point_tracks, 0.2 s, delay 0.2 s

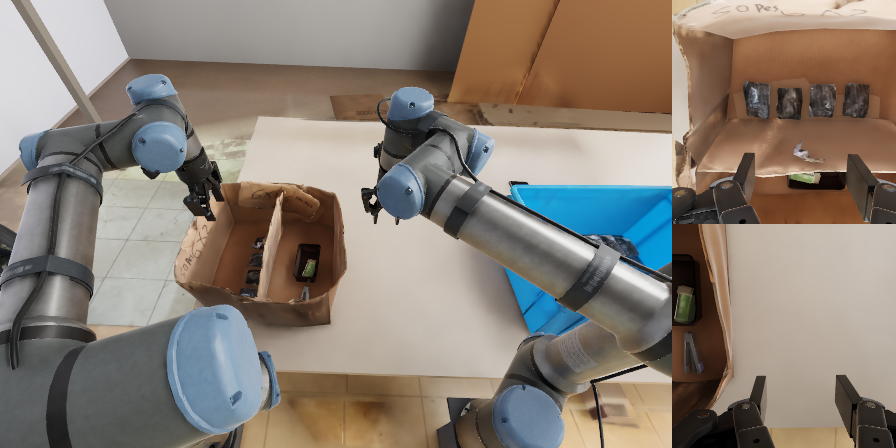R 125 -12 789, -2 65 76, 100 3 1, 48. L -301 -38 793, 9 66 75, 8 -76 65, 62. Camera 917, 3 -65 -76
0: (394.0, 183.0, 0.698)
1: (372.4, 218.8, 0.789)
2: (399.9, 219.6, 0.789)
10: (195.4, 171.3, 0.703)
11: (220.8, 197.2, 0.820)
12: (210.0, 221.0, 0.766)

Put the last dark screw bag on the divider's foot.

done
